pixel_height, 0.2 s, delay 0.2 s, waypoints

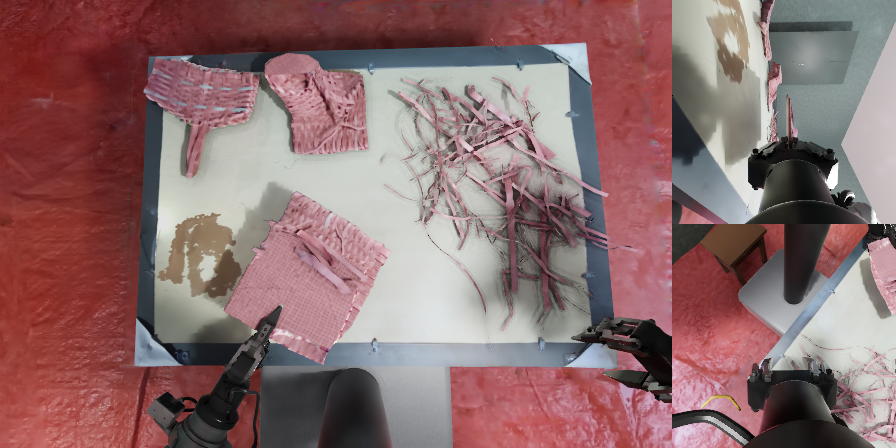R 330 547 -118, -20 97 -16, -65 -1 76, 60. L -118 605 -64, 51 1 86, 0 -100 1, 4. Camera 698, -5 99 12, 100 5 0

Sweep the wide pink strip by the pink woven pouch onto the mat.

R595356151500500500501 L334269102499533502496
